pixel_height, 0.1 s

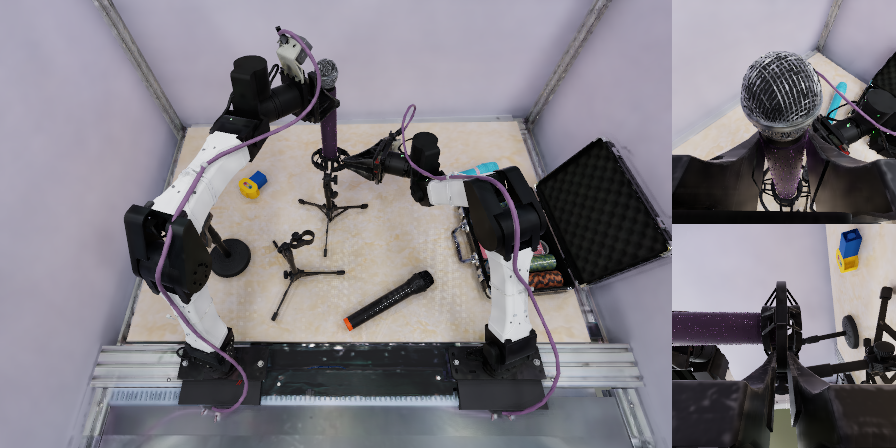R 7 688 562, -94 5 35, -4 97 -25, 9. L -38 530 612, 75 16 64, 66 -17 -73, 41. Camera 862, -3 87 49, 100 4 0

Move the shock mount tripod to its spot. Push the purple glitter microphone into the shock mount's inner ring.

R349162174500500500491 L329104316500501501489
